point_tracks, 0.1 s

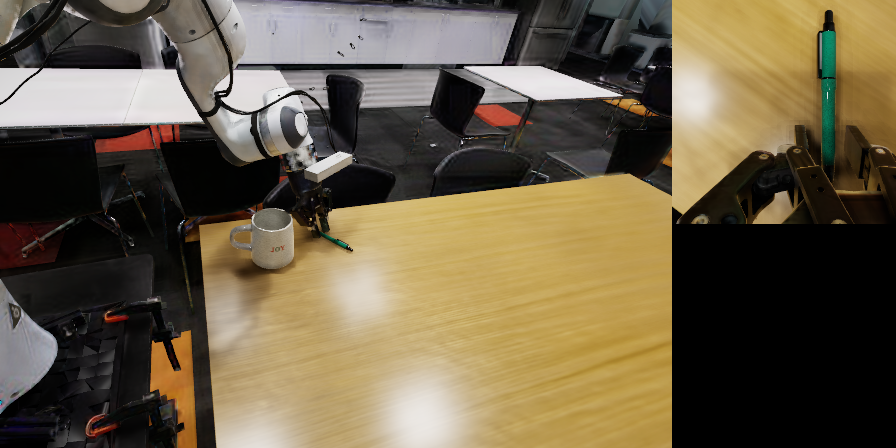R -38 16 934, 27 90 35, -59 44 -68, 34. Camera 579, 9 -80 -59
0: (306.8, 186.1, 0.892)
1: (327.6, 225.5, 0.952)
2: (314.3, 235.2, 0.916)

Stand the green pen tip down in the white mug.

0: (306.1, 186.0, 0.890)
1: (326.8, 225.6, 0.950)
2: (313.4, 235.3, 0.913)
